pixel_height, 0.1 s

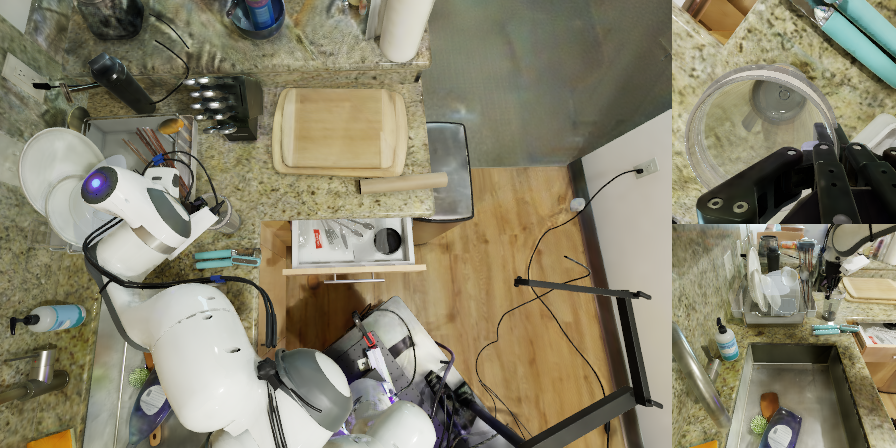R -374 824 188, 5 100 4, -74 6 -67, 7. Camera 1123, 0 98 22, 100 0 0

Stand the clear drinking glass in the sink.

R196221319500500500493
